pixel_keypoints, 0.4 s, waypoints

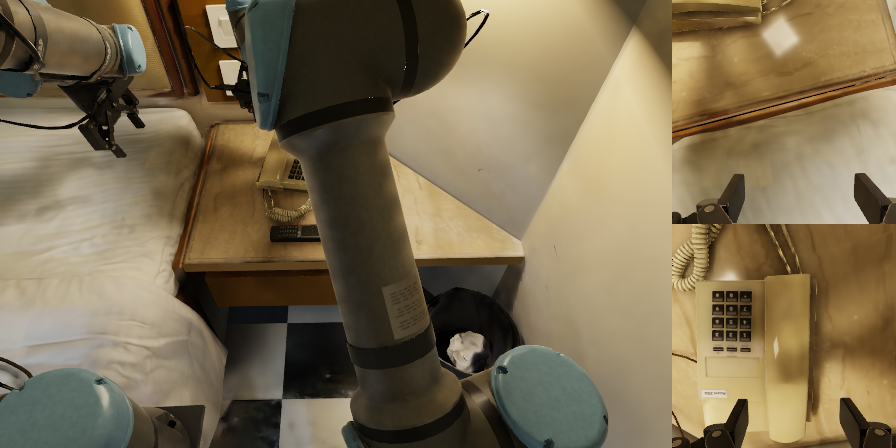R -151 -252 1025, 4 54 84, -99 -11 11, 75. L -445 -179 922, 23 58 78, -18 81 -55, 87. Camera 762, -2 -64 -76

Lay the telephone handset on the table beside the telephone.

R437330564463387557424382558 L261311500286406498310351502
